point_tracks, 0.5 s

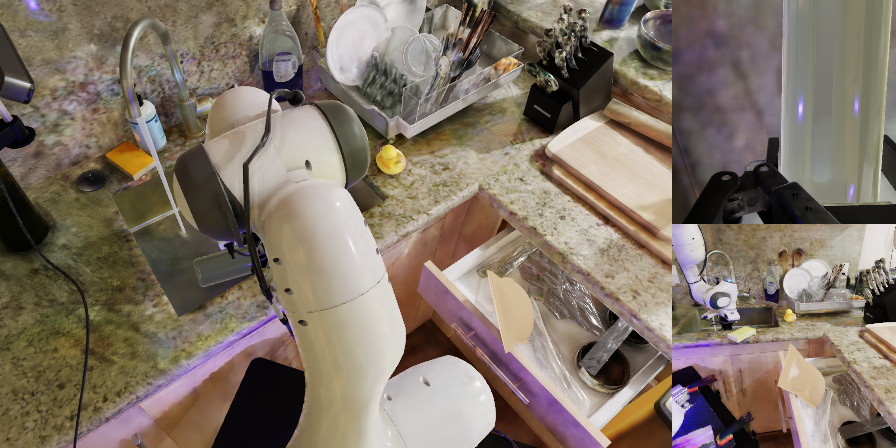R -203 81 1183, -19 67 72, -38 -73 58, 71. Camera 1023, 0 -61 -79
0: (254.8, 224.4, 1.097)
1: (256.5, 272.8, 1.157)
2: (245.9, 243.7, 1.209)

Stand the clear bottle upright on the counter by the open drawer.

0: (251.7, 222.8, 1.094)
1: (250.8, 263.3, 1.169)
2: (245.9, 248.8, 1.194)
